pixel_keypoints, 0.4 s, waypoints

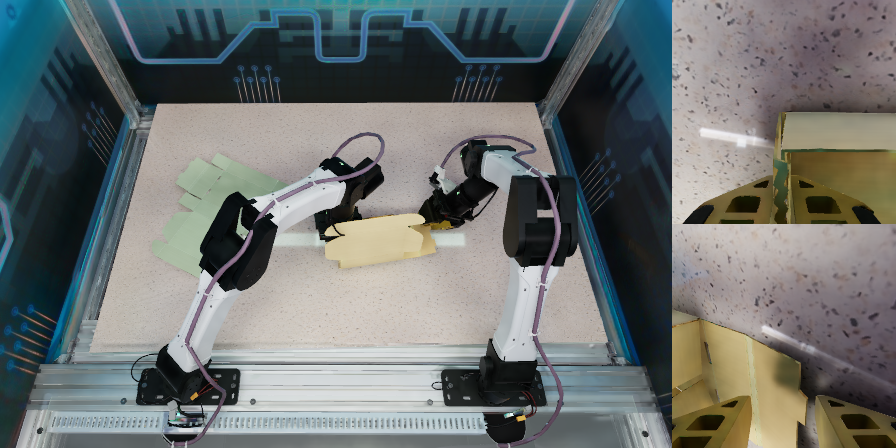R 222 1 1068, -54 51 67, 83 15 54, 31. L 1 31 1040, -6 46 89, 99 -11 12, 6. Camera 946, 0 -50 -86

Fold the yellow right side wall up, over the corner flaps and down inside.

R622456489579496493592500489 L504483500505519500496521500
